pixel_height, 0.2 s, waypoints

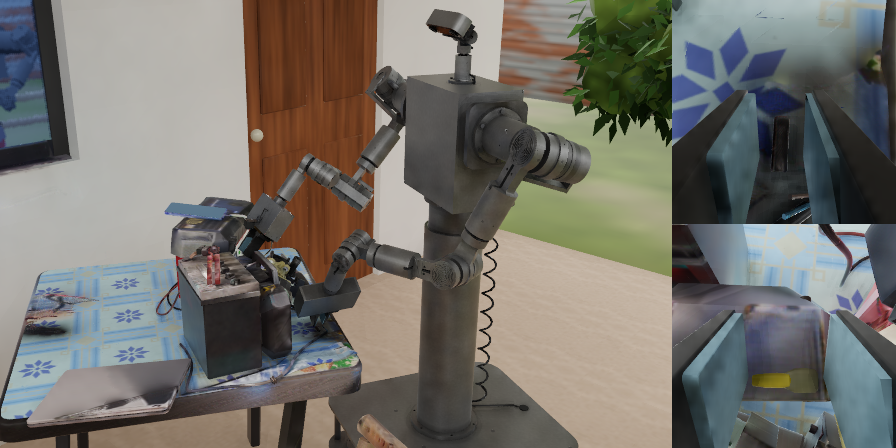R -237 763 1890, -56 79 -25, -40 1 92, 31. L -47 915 1791, -22 82 53, 92 0 39, 18. Camera 956, 0 34 94, 100 0 0

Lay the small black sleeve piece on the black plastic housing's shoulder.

R247250193500500500499 L317321030500500500500
